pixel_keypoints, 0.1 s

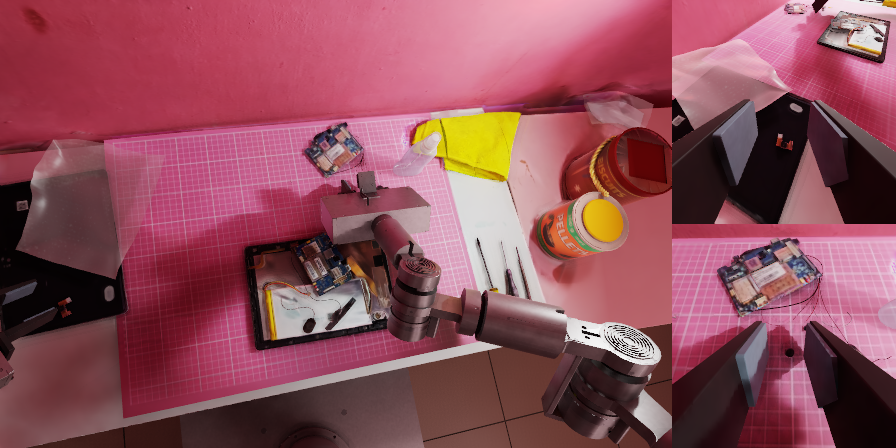R 33 -62 778, -24 -43 87, 97 -13 21, 27. L -403 106 586, 48 -30 82, 63 78 -9, 39. Camera 743, 17 -25 -95

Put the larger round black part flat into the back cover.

R540488502507448503529445501 L113690500212643500189594500
